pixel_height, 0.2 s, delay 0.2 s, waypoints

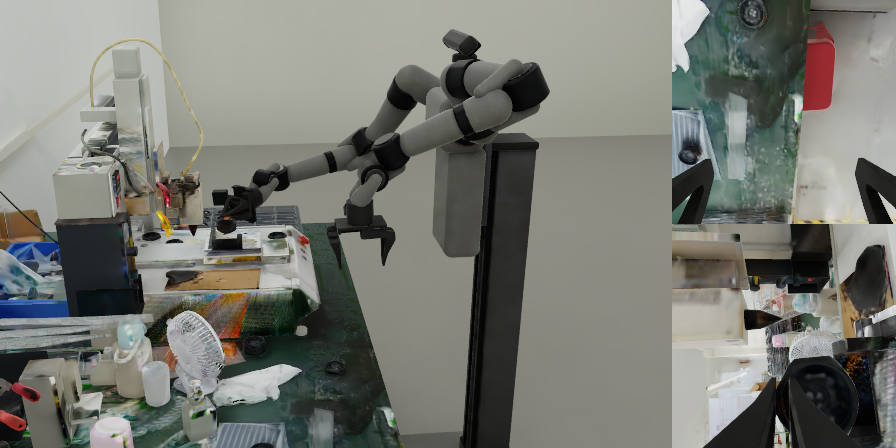R -294 659 1861, -51 14 -85, 5 99 13, 8. L 54 618 1459, 4 100 -1, 99 -4 13, 89. Camera 931, 0 34 94, 100 0 0

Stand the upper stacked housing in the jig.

R224218272499500500492 L361262313500500500499
